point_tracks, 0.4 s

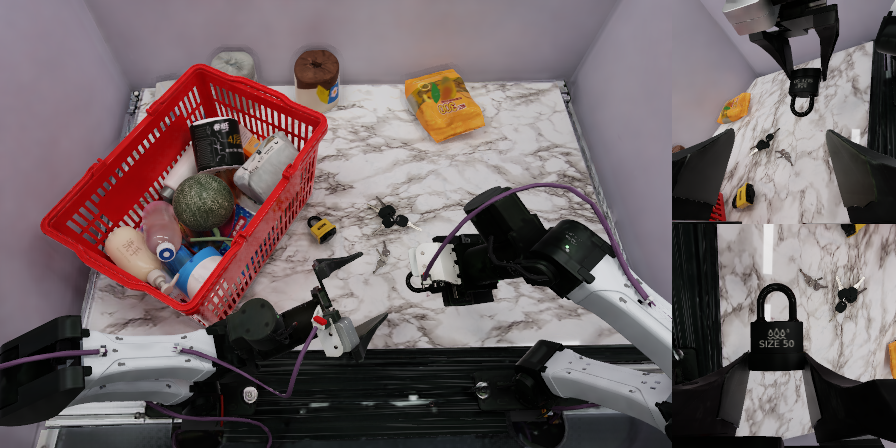R 196 87 821, -52 26 81, -14 -97 22, 57. L 54 105 782, 92 -39 8, 38 92 7, 104. Camera 938, 0 -49 -87
0: (507.6, 261.5, 0.724)
1: (454.9, 297.8, 0.813)
2: (446.3, 253.1, 0.830)
10: (301.3, 318.6, 0.772)
11: (383.8, 323.1, 0.786)
12: (354.9, 253.7, 0.777)

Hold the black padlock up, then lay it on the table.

0: (501.3, 256.7, 0.693)
1: (435.5, 281.6, 0.774)
2: (427.2, 260.8, 0.772)
10: (308.7, 318.9, 0.774)
11: (391.3, 325.3, 0.784)
12: (363.5, 255.4, 0.774)
